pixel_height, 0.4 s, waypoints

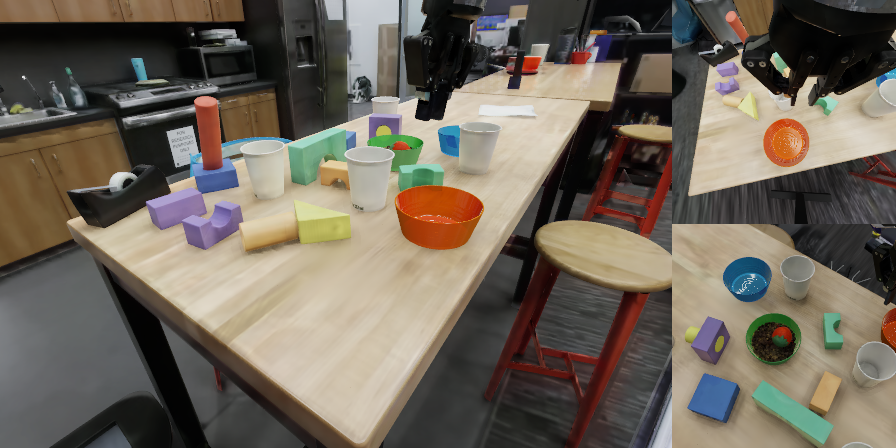R 130 104 499, -13 99 -6, 76 14 64, 29. Camera 262, -2 49 87, 100 4 0

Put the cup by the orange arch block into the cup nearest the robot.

R396117144496514499499
